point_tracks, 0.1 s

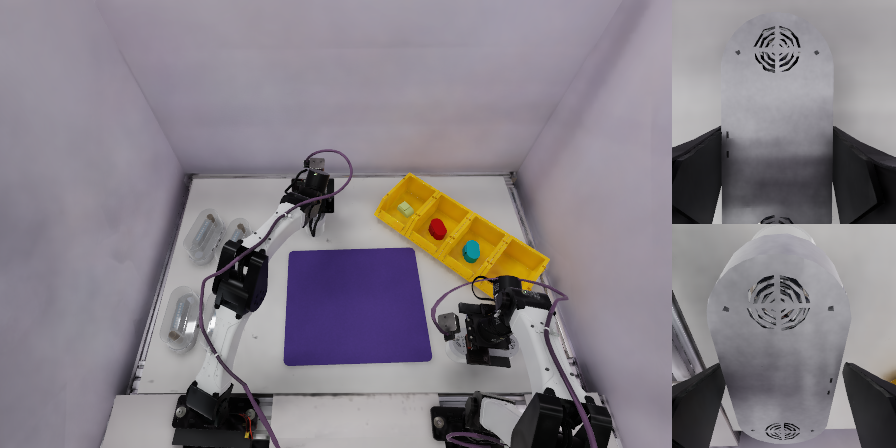R 365 292 891, -16 54 83, 4 -83 55, 85. L -68 -66 1131, 0 -27 96, 100 0 0, 70. Camera 989, -1 -55 -84
0: (511.8, 327.9, 0.792)
1: (488.3, 364.9, 0.863)
2: (480.5, 321.7, 0.920)
10: (311.7, 212.0, 1.015)
11: (328.6, 203.0, 1.131)
12: (299.7, 202.9, 1.131)

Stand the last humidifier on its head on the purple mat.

0: (511.8, 327.9, 0.792)
1: (488.1, 364.1, 0.864)
2: (480.6, 322.4, 0.919)
10: (312.1, 211.3, 1.013)
11: (322.5, 202.4, 1.128)
12: (306.9, 202.3, 1.128)
